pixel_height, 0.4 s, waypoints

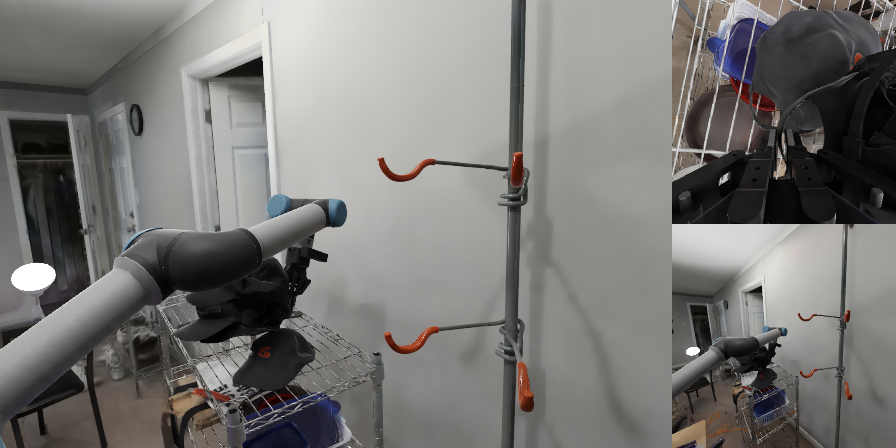R -151 386 1069, -20 91 -36, -60 -40 -69, 7. Camera 497, -1 15 99, 100 4 0

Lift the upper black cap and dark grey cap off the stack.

R282301108502555504493
